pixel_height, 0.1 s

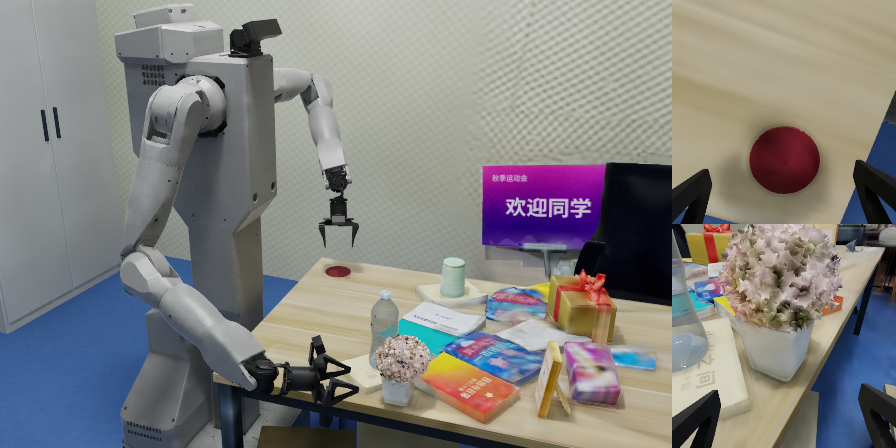R 33 872 1320, 97 14 19, 19 -1 -98, 89. L 9 825 2063, 1 96 -27, -100 1 0, 89. Camera 948, 0 34 94, 100 0 0

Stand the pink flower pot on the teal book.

R348376074501506500501 L339244123500500500501
